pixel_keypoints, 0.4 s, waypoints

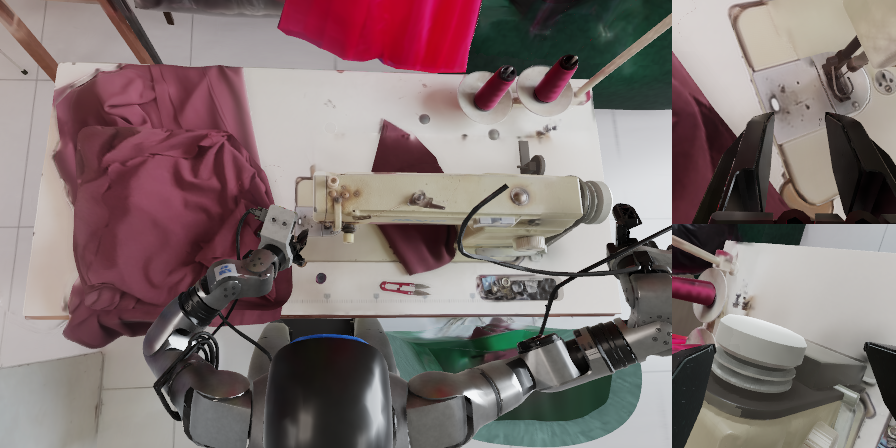R 465 11 688, 31 -50 81, 28 86 43, 82. L -74 11 819, 34 -44 83, 92 33 -21, 29. Camera 859, 7 -20 -98

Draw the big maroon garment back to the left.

R802575500782469500782548500 L432551498469510502449500500
